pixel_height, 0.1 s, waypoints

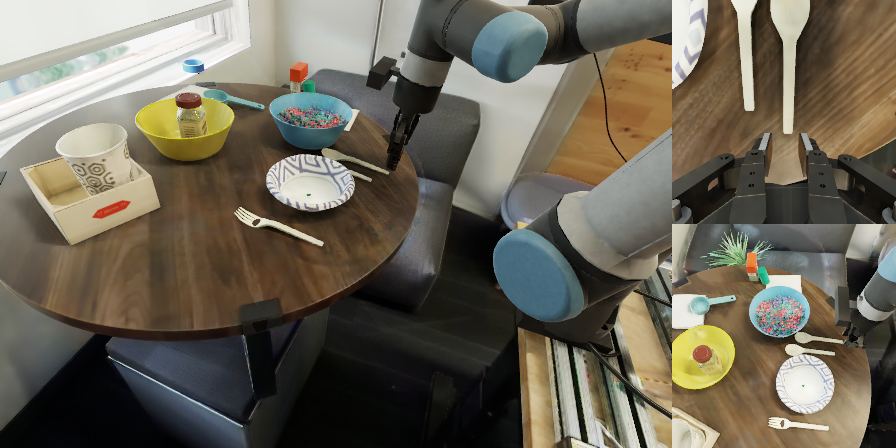R 147 350 599, -8 100 3, 35 0 94, 25. Camera 393, 6 66 75, 100 -10 0

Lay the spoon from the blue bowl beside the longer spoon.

R411118127497500490543
